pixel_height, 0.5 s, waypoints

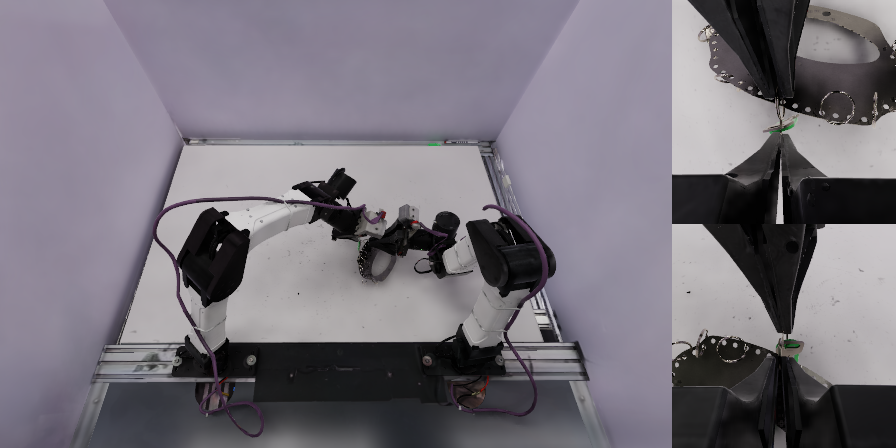R 105 763 405, -99 4 15, 15 2 99, 2. L 63 760 414, 67 74 -8, -27 14 -95, 3. Camera 854, 0 86 52, 100 0 0

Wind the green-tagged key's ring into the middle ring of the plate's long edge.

R373241091500501500498 L358238094500500500497
